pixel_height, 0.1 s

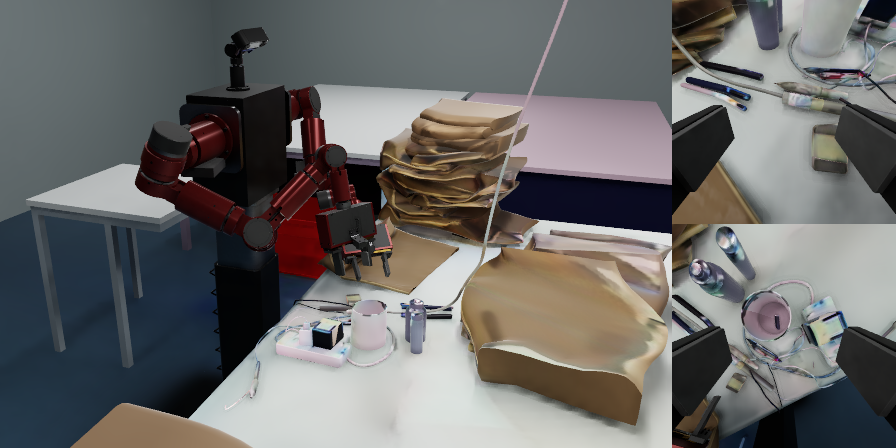R 44 650 1482, 17 97 -19, -77 1 -63, 78. L 107 780 1720, 21 66 -72, -97 4 -25, 78. Camera 866, 0 34 94, 100 0 0

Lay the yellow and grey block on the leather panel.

R354265216500500500499 L358282062498509503500
